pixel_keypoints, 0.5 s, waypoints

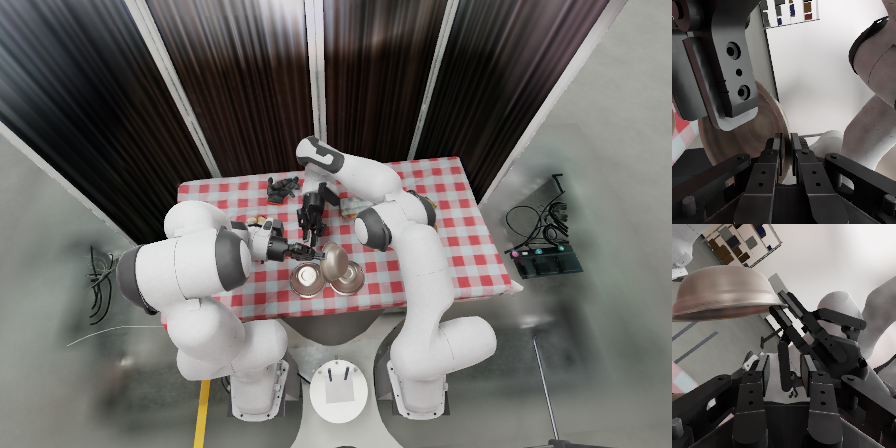R -83 48 1178, -6 87 -50, -57 -43 -69, 30. L -47 97 1118, 99 16 -1, 5 -34 -94, 8. Camera 1264, 0 -47 -88

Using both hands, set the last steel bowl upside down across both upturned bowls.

R478475500480528502468517497 L455555539493549544493552534
